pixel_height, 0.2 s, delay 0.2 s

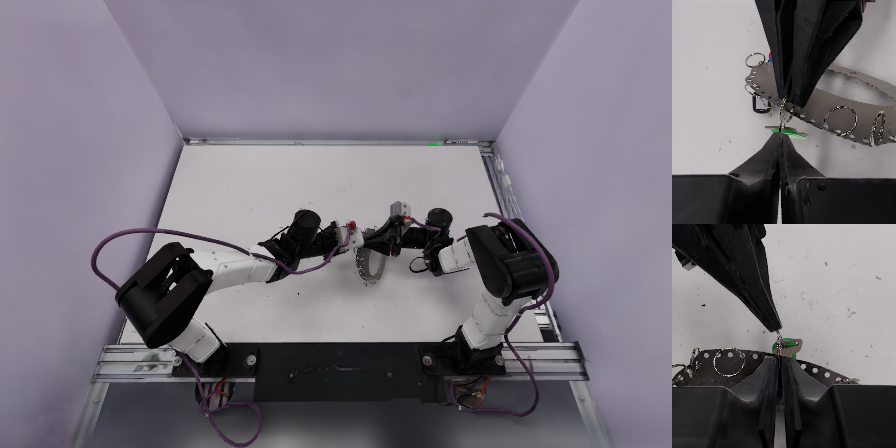R 85 752 398, -99 6 11, 12 7 99, 2. L 40 745 393, 84 41 36, 24 31 -92, 2. Camera 854, 0 86 52, 100 0 0

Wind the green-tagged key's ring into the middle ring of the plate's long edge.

R368239101501505500498 L350242107499483498498
